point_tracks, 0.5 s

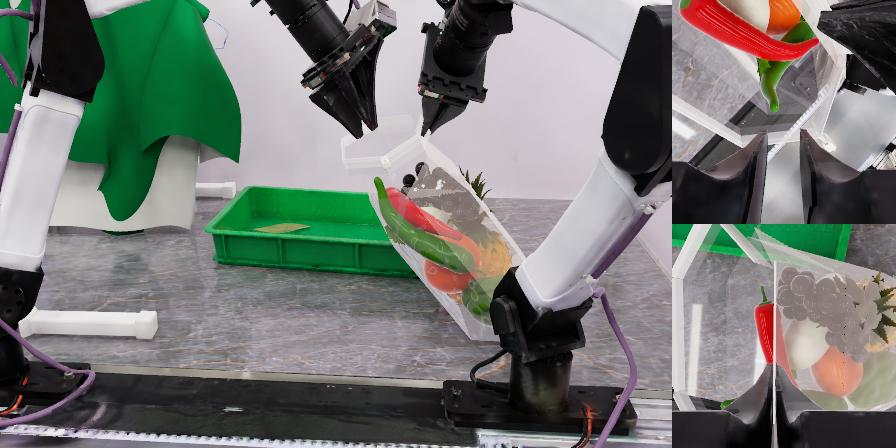R 116 -127 963, -19 41 89, 97 24 10, 1. L 34 -126 940, 62 74 26, 64 -28 -72, 19. Camera 489, 0 -94 -35
0: (461.3, 65.2, 0.856)
1: (420.7, 119.8, 0.962)
2: (437.1, 124.1, 0.964)
10: (302.1, 41.9, 0.909)
11: (374.7, 114.9, 0.926)
12: (353.2, 127.1, 0.954)

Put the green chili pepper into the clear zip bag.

0: (461.3, 65.2, 0.856)
1: (421.2, 120.1, 0.962)
2: (436.5, 124.1, 0.964)
10: (329.3, 76.5, 0.919)
11: (388.0, 159.6, 0.932)
12: (363.0, 169.2, 0.957)
